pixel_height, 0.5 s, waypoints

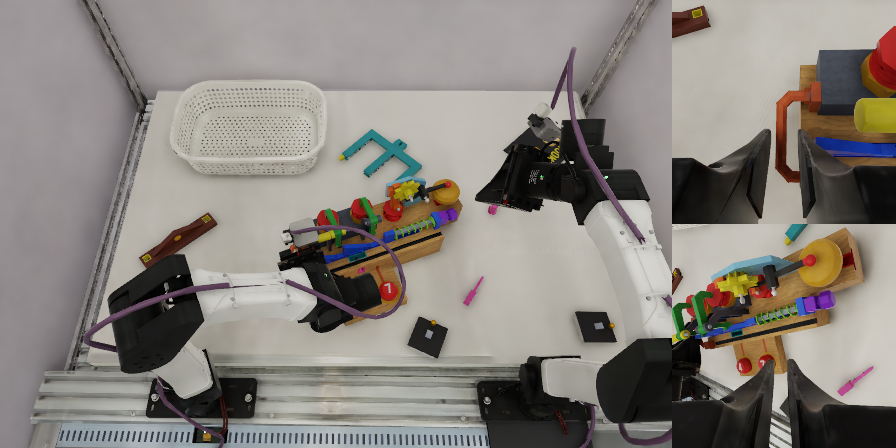R 257 730 484, -48 66 58, 84 55 7, 12. L -83 858 417, -35 37 86, 93 3 36, 23. Camera 958, -1 86 50, 100 1 0

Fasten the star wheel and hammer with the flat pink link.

R497192181442563525521 L274276133456499503501
